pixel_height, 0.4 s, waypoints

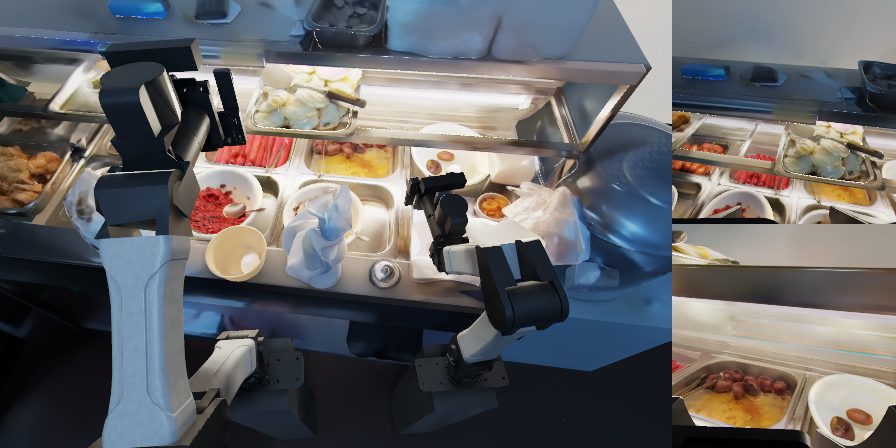R 198 723 608, -15 -4 99, 99 -2 15, 56. L -197 370 441, -4 21 98, 100 -2 4, 74. Camera 842, -2 83 55, 100 2 0

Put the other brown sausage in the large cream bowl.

R419189111493500501499 L212118472500500500500
